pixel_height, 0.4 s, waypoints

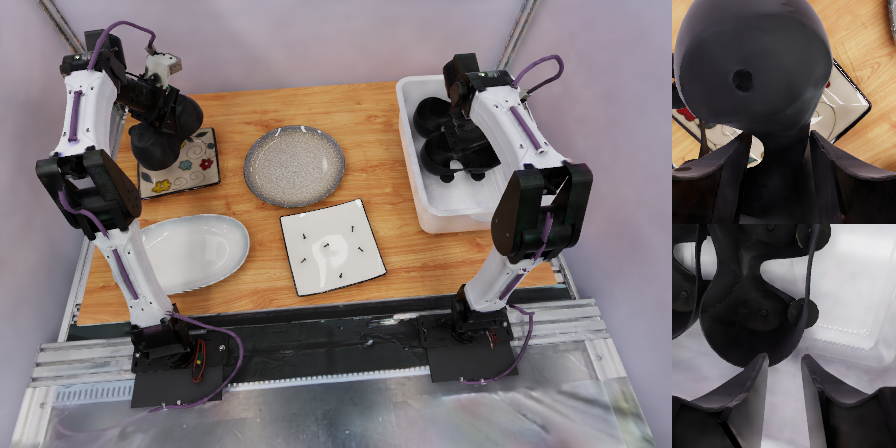R 275 681 561, 41 86 31, 23 23 -95, 28. L -409 683 640, 26 84 47, 86 1 -50, 41. Camera 847, -1 88 47, 100 1 0

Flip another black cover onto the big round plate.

R470152163494513490500 L170132144495501500459
